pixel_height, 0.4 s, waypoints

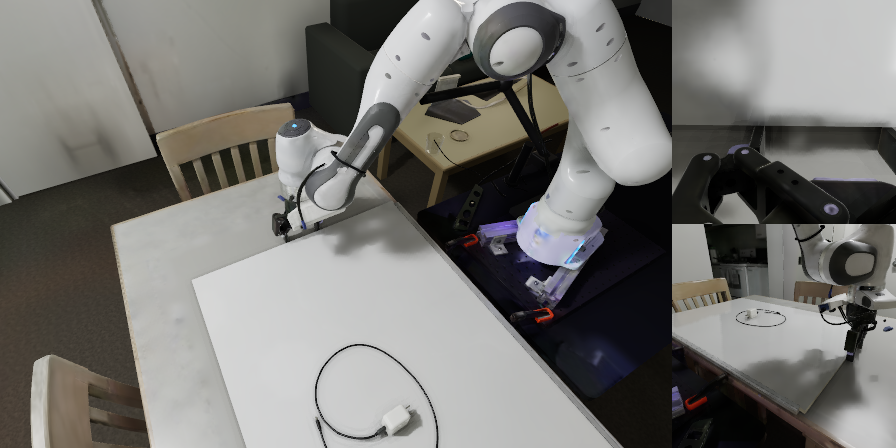R -93 788 680, -2 100 1, -88 -1 -47, 88. Camera 788, 0 74 67, 100 0 0

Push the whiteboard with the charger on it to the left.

R299225026498500498499
